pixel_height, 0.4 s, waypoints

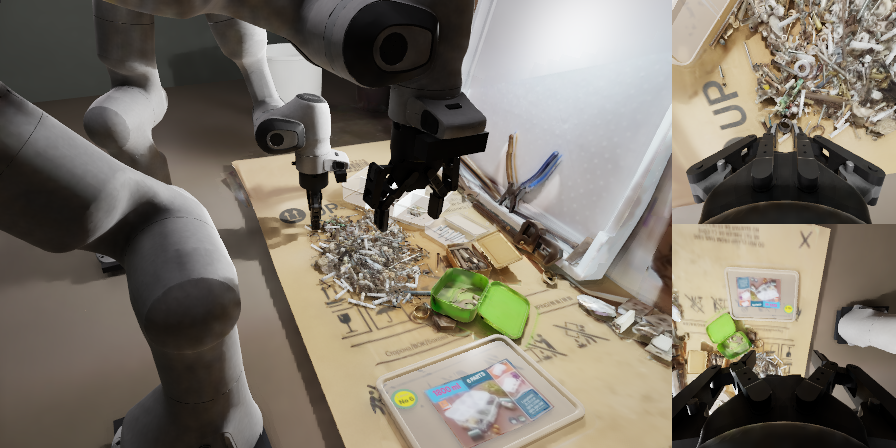R 108 345 570, -3 100 -1, -90 -3 -44, 85. L -56 620 1020, 0 100 0, 13 0 -99, 22. Camera 647, 0 53 85, 100 0 0

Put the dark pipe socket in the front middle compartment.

L311208063500501501478
